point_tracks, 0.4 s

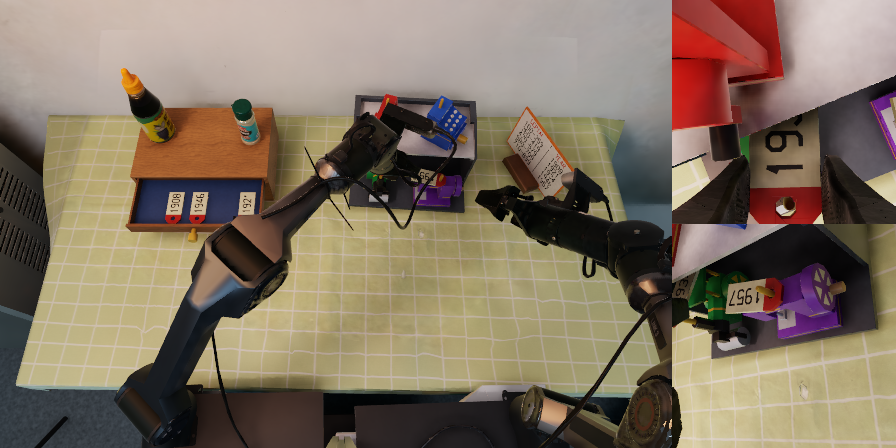R 283 -27 764, -46 -26 85, 78 34 52, 95. L 91 -115 867, 16 4 99, 90 41 -17, 29. Camera 861, -1 -40 -91
0: (564.9, 227.0, 0.662)
1: (481.6, 195.7, 0.734)
2: (521.3, 219.8, 0.794)
10: (378.9, 152.3, 0.748)
11: (394.9, 169.6, 0.863)
12: (371.8, 159.7, 0.871)

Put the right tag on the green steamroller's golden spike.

0: (564.9, 227.1, 0.662)
1: (481.5, 195.7, 0.734)
2: (521.4, 219.9, 0.794)
10: (379.0, 153.9, 0.754)
11: (388.2, 167.9, 0.871)
12: (378.8, 163.9, 0.874)
